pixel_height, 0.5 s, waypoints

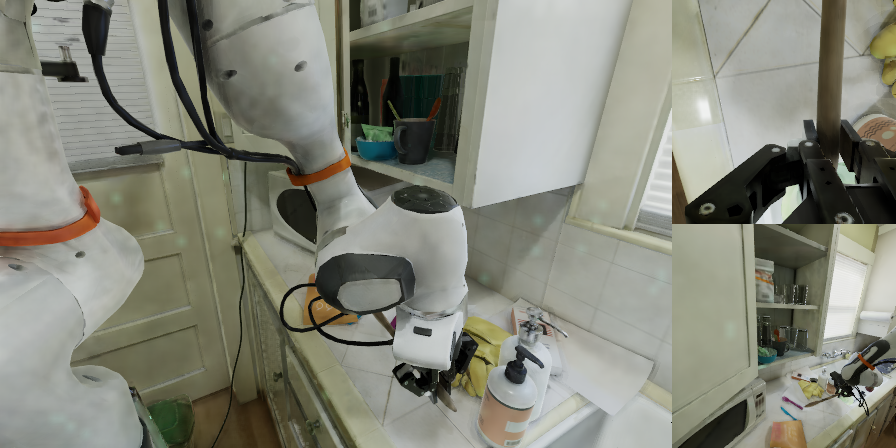R 151 442 382, 17 98 13, 92 -21 33, 18. Camera 530, -1 38 93, 100 2 0

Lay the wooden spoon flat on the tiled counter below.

R437411042499497502483
